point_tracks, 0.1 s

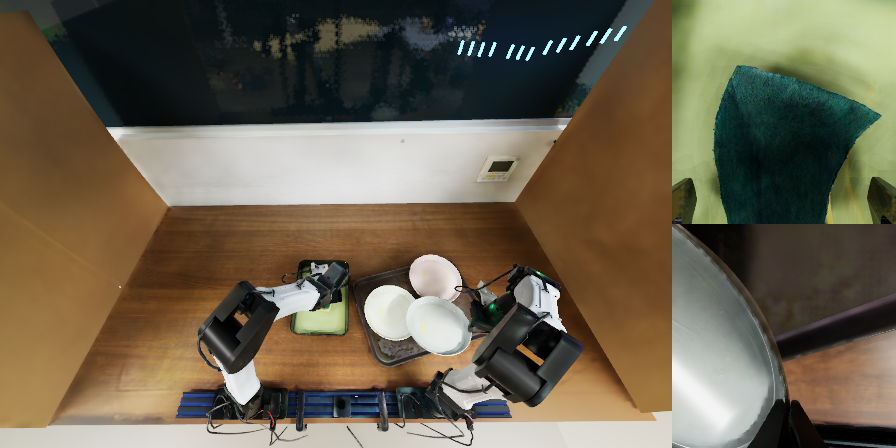R 393 302 747, -24 68 70, 95 32 1, 3. L -50 240 898, -6 21 98, 99 -13 9, 81. Camera 879, -2 -63 -78
0: (500.1, 310.1, 0.663)
1: (468.2, 327.2, 0.747)
2: (475.7, 329.7, 0.747)
10: (321.9, 295.1, 0.781)
11: (336.1, 290.8, 0.902)
12: (307.2, 295.3, 0.894)

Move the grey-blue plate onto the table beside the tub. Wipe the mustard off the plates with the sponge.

0: (500.1, 310.0, 0.664)
1: (468.7, 327.3, 0.747)
2: (475.2, 329.5, 0.748)
10: (321.6, 295.9, 0.784)
11: (336.0, 292.0, 0.905)
12: (306.9, 296.3, 0.896)
